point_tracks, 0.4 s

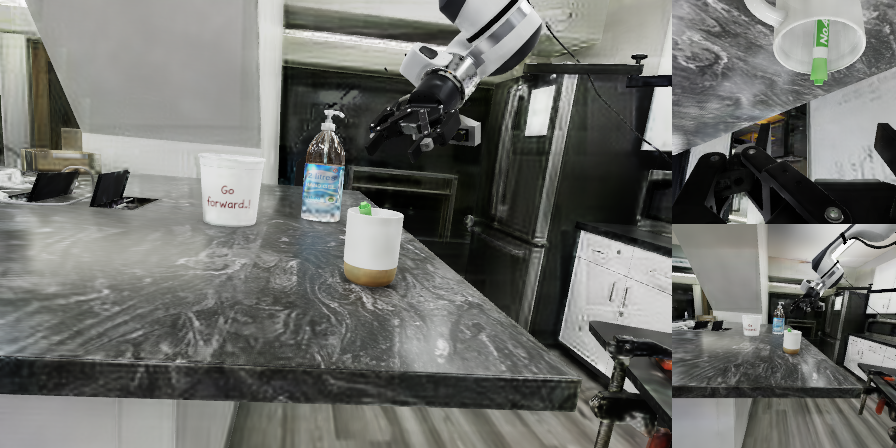R 84 -111 642, -59 71 -39, 71 22 -67, 76. Camera 211, 9 -98 -19
0: (427.5, 108.0, 0.688)
1: (366.0, 150.5, 0.674)
2: (414.8, 157.1, 0.609)

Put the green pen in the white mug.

0: (427.4, 110.0, 0.690)
1: (366.0, 154.6, 0.678)
2: (419.3, 160.4, 0.609)
